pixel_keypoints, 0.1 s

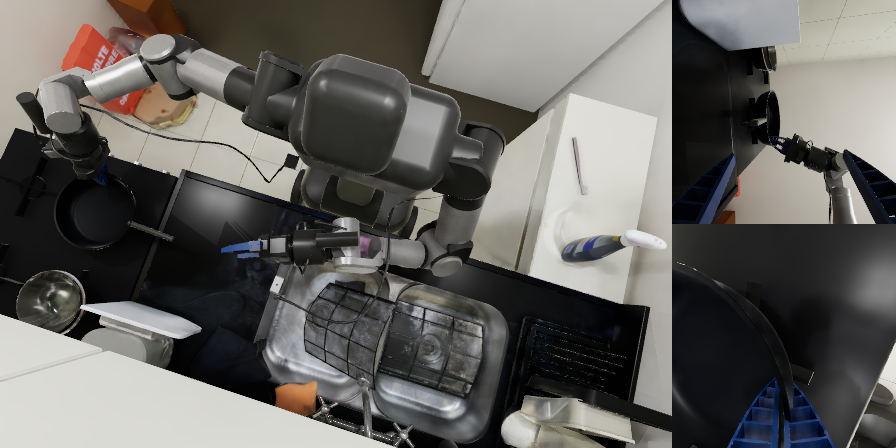R -668 -124 1086, -19 51 84, 8 -84 53, 3. L -248 68 921, -99 6 9, -10 -21 -97, 99. Camera 1099, 0 -16 -99

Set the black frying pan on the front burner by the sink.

R257391508270434510272429506 L448537500390536496409546504
